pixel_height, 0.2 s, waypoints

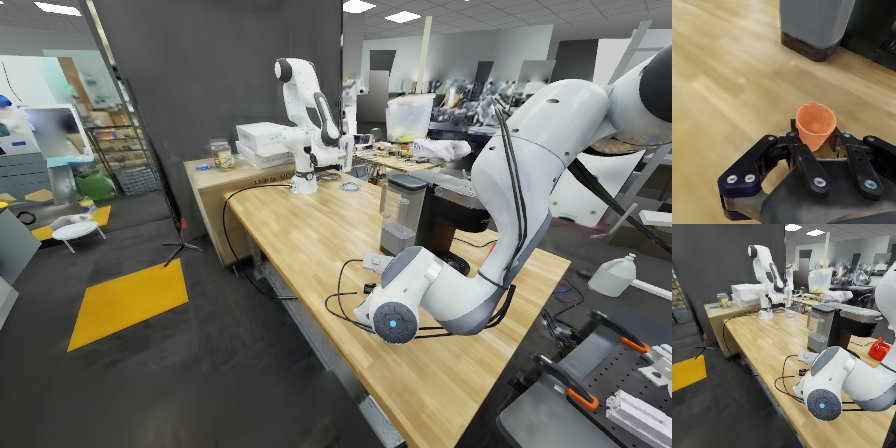R 161 518 491, 20 60 78, 97 1 -25, 37. Camera 545, 0 50 86, 100 0 0

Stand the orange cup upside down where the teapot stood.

R395286060464498506463
